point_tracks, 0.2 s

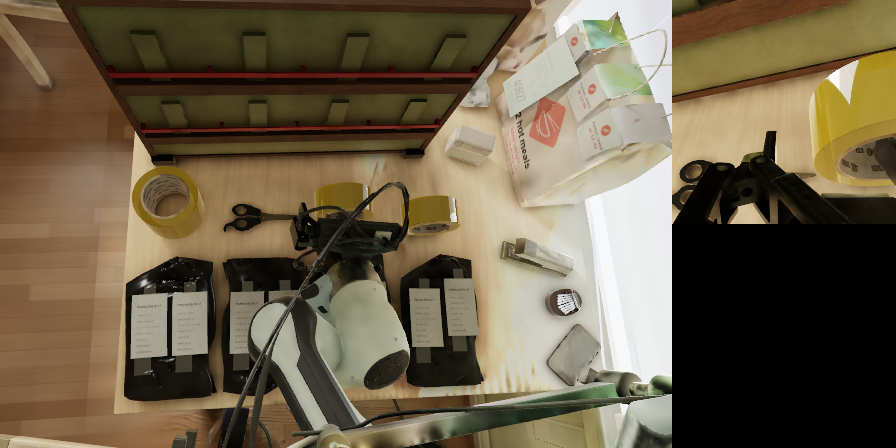R -25 -27 875, -27 -64 72, 92 5 39, 73. Camera 899, 13 -26 -96
0: (340.1, 254.6, 0.788)
1: (297.7, 207.8, 0.857)
2: (345.5, 210.8, 0.893)

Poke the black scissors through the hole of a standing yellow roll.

0: (342.1, 258.9, 0.783)
1: (299.3, 211.3, 0.851)
2: (347.4, 214.2, 0.887)
